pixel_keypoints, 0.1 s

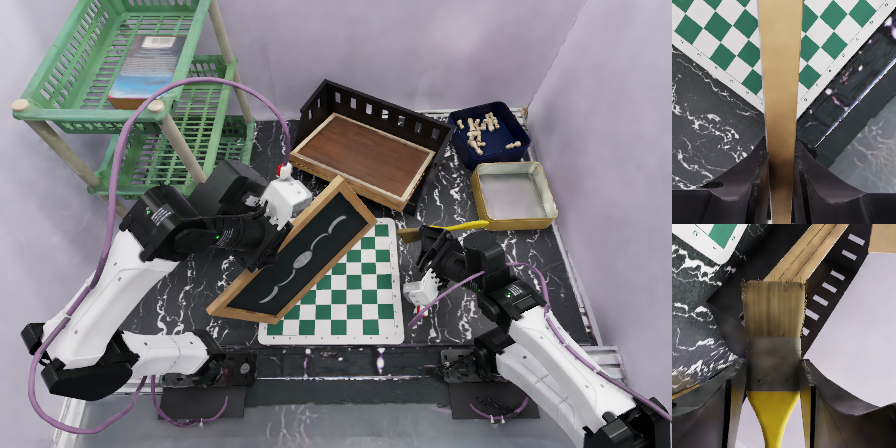R 199 31 904, -59 -28 76, -52 -59 -62, 37. L -114 52 719, 46 14 88, 63 65 -43, 14. Camera 948, -2 -50 -86

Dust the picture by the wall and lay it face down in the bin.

R638557519592537502589530528 L386523495435538504433522489
